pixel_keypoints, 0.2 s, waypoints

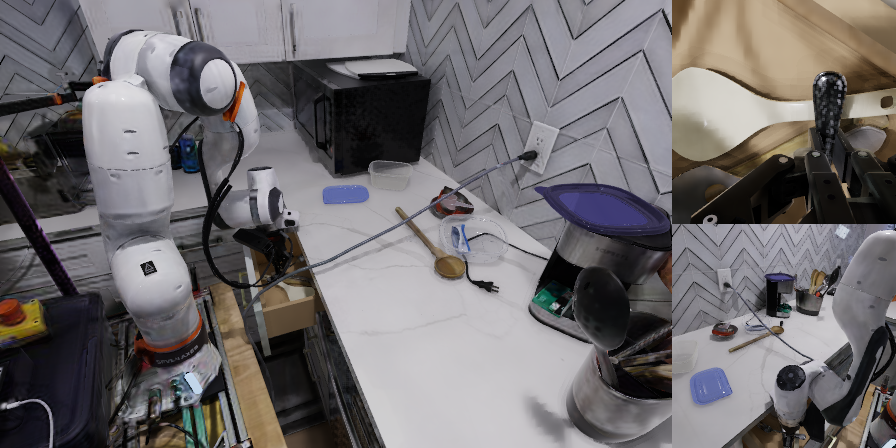R -178 154 1054, 8 89 44, -76 -24 61, 13. Camera 582, -1 -82 -57

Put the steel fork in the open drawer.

R438525497446574503441571496
